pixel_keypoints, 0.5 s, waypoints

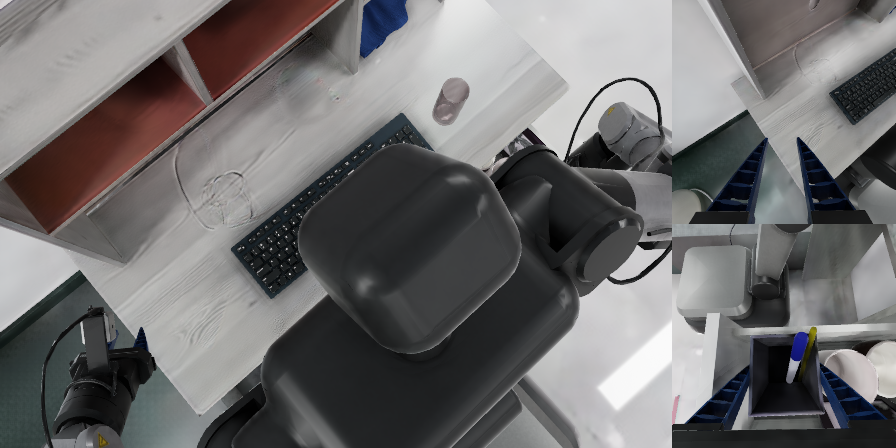R 425 -32 1320, -38 49 79, -65 -74 14, 80. L -344 185 1031, -7 -46 89, 99 -11 2, 38. Camera 1246, 0 -19 -98

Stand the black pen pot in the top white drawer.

R735432505715506504679449505 L275741501313664501275669501
